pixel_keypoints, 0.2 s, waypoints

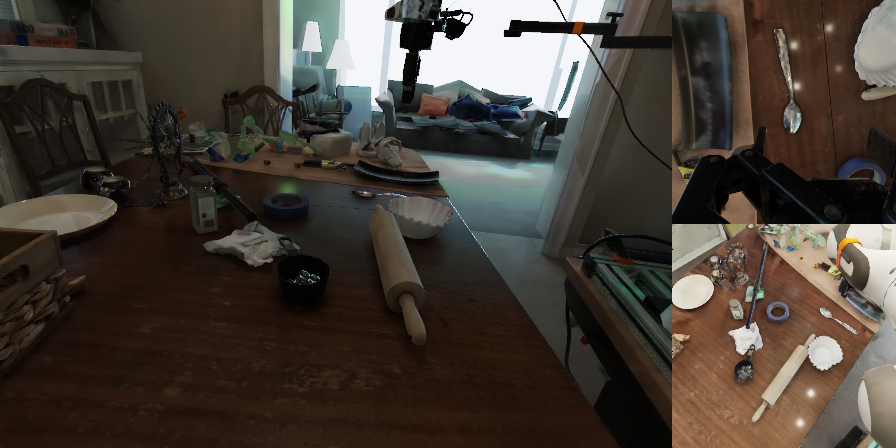R 171 -292 874, -5 91 40, -24 38 -89, 86. Camera 326, 6 -91 -41

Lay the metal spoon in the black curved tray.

R574263520568340499568345542
